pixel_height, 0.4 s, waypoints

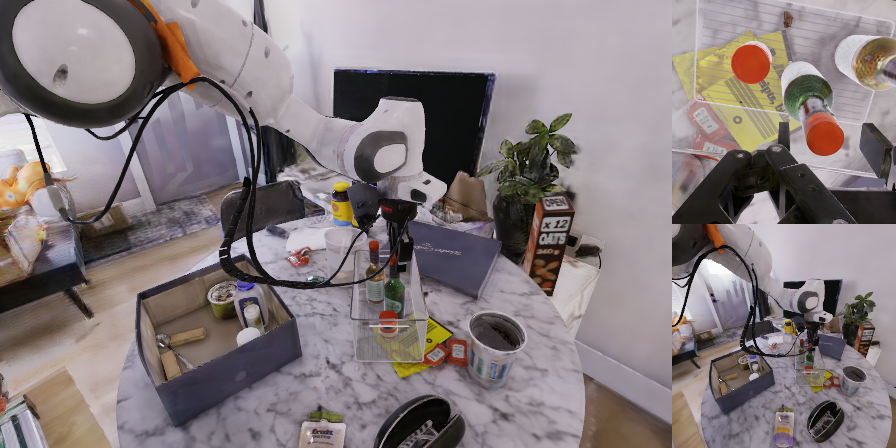R 110 436 609, 0 100 0, -7 0 100, 56. Camera 601, -3 48 88, 100 7 0

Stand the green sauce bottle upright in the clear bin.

R394242220500500500499
